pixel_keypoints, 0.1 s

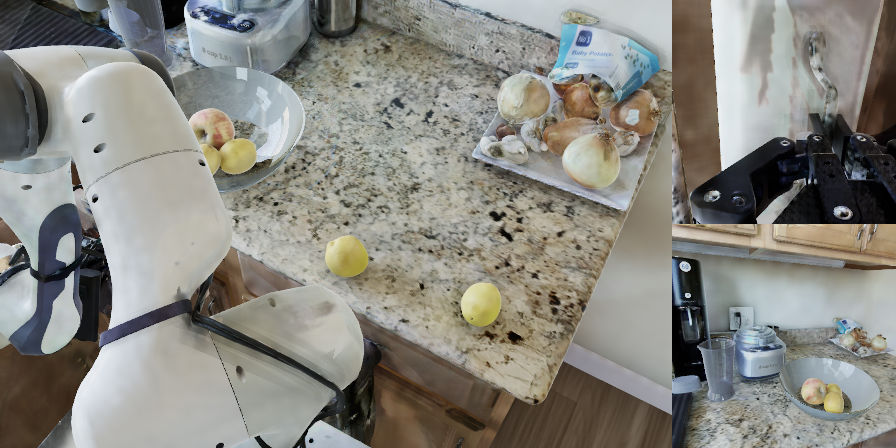R -402 54 1196, 43 -34 84, -20 87 46, 12. Camera 846, 0 -62 -78

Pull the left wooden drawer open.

R211617477265565479264579475
